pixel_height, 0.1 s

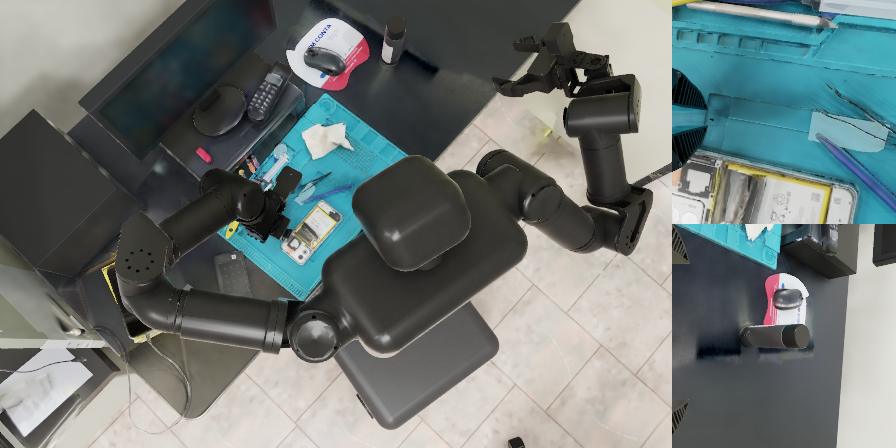R 362 1198 611, -68 59 43, 54 2 84, 94. L -149 1419 268, 0 100 0, 88 0 -48, 12. Camera 1445, 0 98 20, 100 0 0

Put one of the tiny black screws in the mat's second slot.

L275232027500500500501
